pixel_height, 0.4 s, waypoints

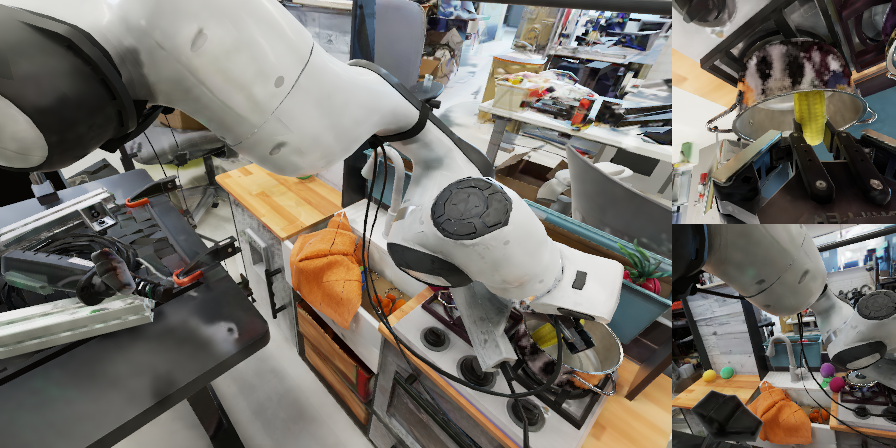R 354 423 315, 67 72 16, -11 -11 99, 28. Camera 633, 0 60 80, 100 -1 0

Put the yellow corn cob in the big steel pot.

R571328199499497498472
